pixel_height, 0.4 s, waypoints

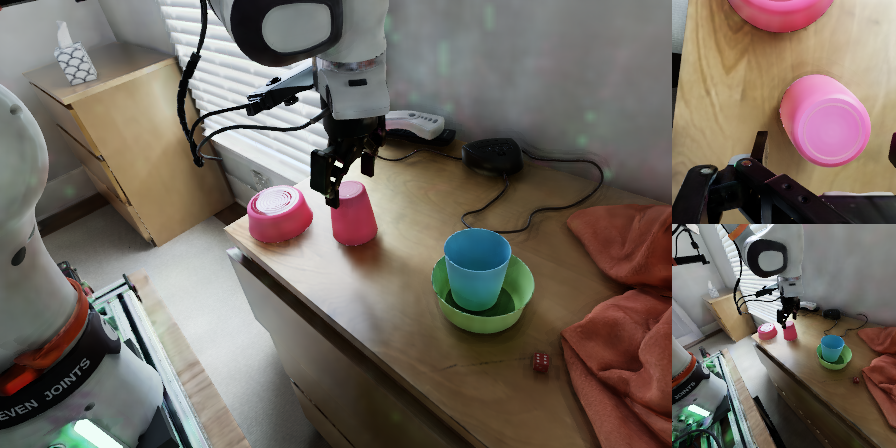R -38 364 537, -14 99 9, 61 1 79, 88. Camera 450, -10 62 78, 99 16 0

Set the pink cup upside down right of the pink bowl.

R351203059500500500460
